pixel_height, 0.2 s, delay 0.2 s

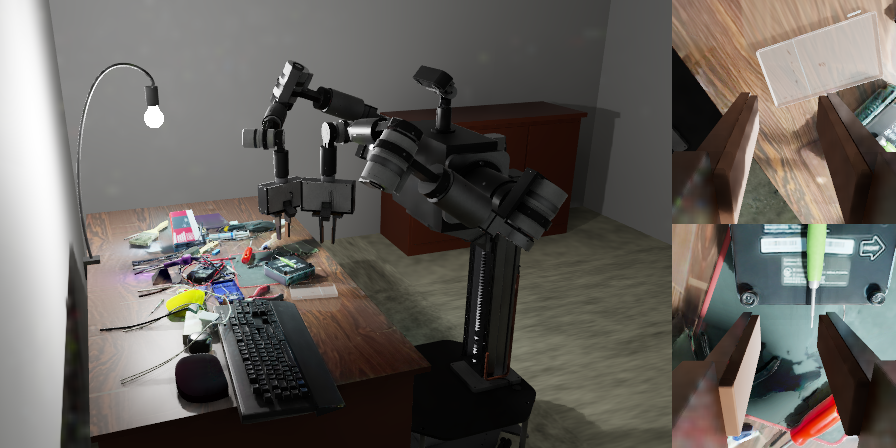R -159 706 1847, 0 100 1, -76 0 -66, 24. L -23 652 1670, -2 100 -1, -99 -1 15, 24. Camera 824, 0 34 94, 100 0 0

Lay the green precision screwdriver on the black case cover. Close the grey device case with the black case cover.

R279216161500500500499 L328239172500500500499
